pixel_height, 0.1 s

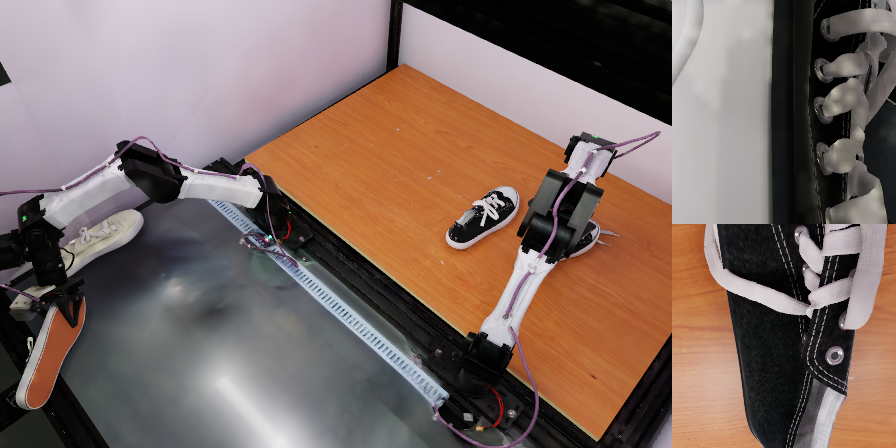R 502 930 761, 0 100 -2, 58 -1 -82, 88. L -586 993 561, 11 82 -57, -97 20 10, 38. Camera 1026, 0 76 64, 100 0 0

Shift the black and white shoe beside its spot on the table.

R548243058504503497501 L064325033499498501462
